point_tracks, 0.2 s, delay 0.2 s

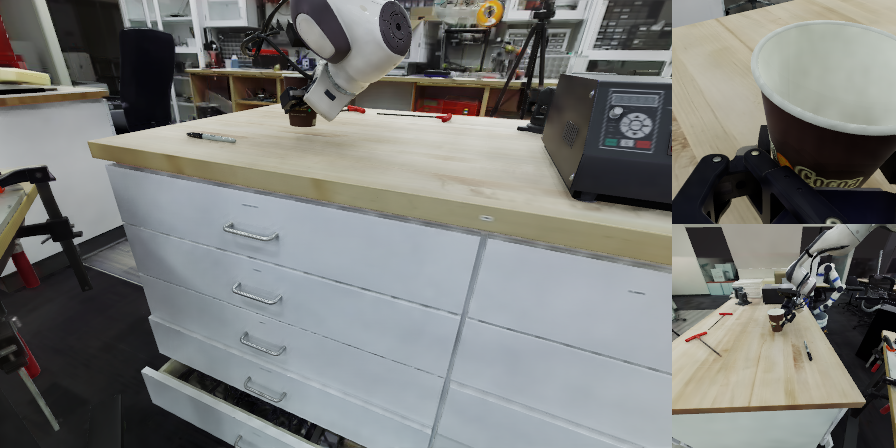R -80 -270 754, -49 1 87, 85 -22 48, 73. Camera 164, 2 -89 -45
0: (325.3, 88.4, 0.649)
1: (283.1, 108.7, 0.732)
2: (319.2, 106.7, 0.776)

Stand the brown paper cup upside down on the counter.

0: (324.9, 87.5, 0.648)
1: (282.8, 108.2, 0.731)
2: (318.9, 106.3, 0.775)
